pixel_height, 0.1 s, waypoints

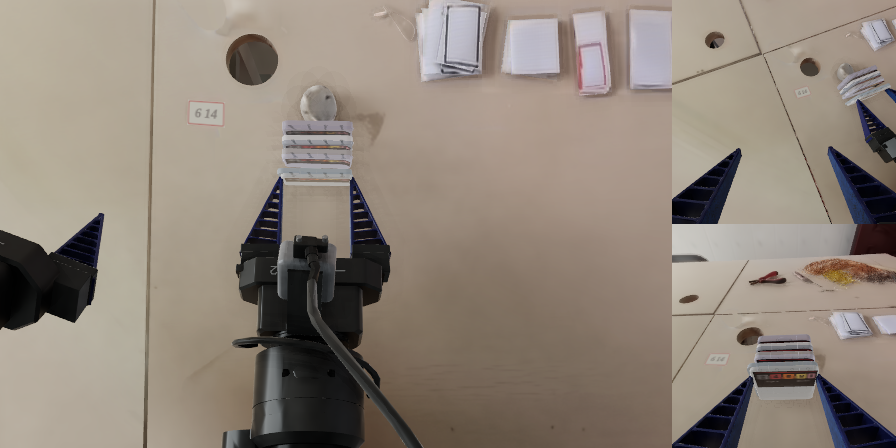R -14 659 71, 0 34 94, 100 1 -1, 64. L -214 528 47, 20 81 55, 94 1 -35, 87. Camera 721, 1 100 6, 100 -1 0

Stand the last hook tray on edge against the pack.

R318183056500500500459 L040201192500500500501
